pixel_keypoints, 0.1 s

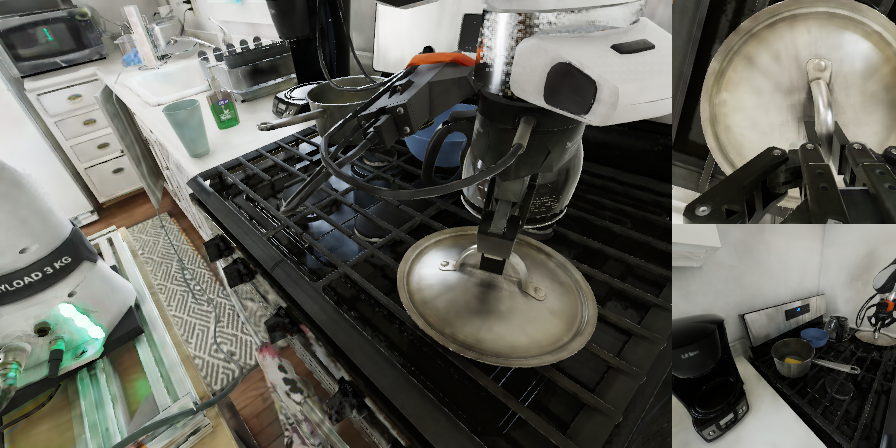R 159 32 344, 10 78 61, 50 -57 65, 14. Camera 367, -13 -78 -62

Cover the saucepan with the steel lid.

R623315525608497535614480507
